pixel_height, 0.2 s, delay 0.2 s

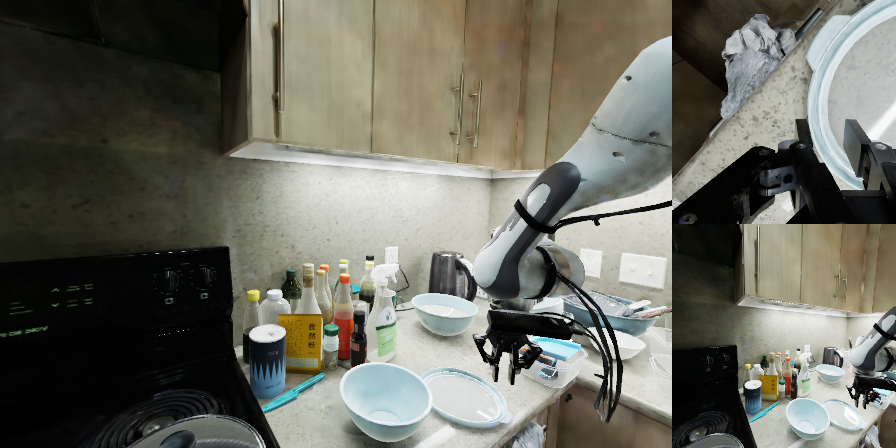R 388 399 603, 0 100 0, -96 0 27, 28. Camera 469, 0 9 100, 100 -2 0

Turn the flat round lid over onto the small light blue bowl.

R502390037500496500510
